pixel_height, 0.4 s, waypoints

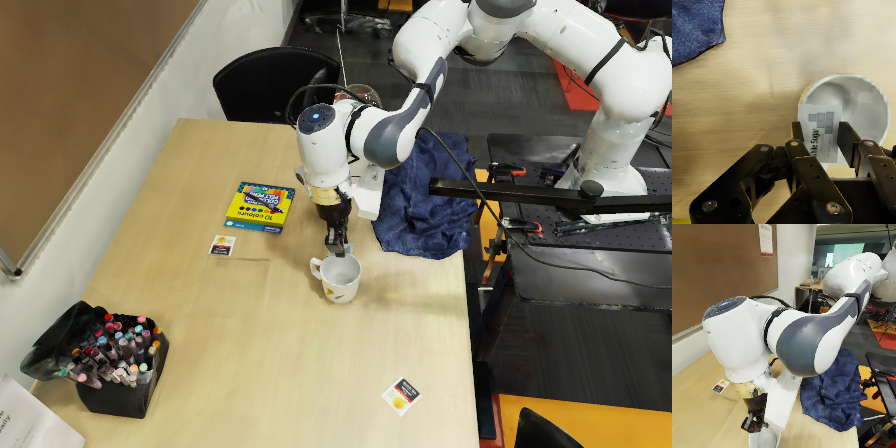R 12 845 706, 14 99 -3, -17 0 -99, 35. Camera 975, 0 74 68, 100 0 0

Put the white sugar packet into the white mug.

R340251134500478511465
